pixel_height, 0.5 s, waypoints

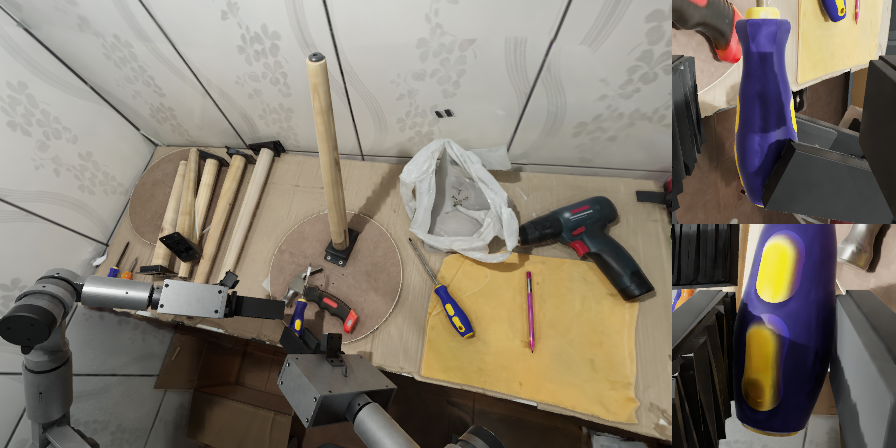R -187 557 44, -68 48 55, 59 81 2, 27. L -223 529 88, 82 57 -5, 56 -82 -12, 49. Camera 681, -19 90 40, 98 21 0

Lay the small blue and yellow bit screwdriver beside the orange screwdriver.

R298338124500500500473 L284310136500500500501
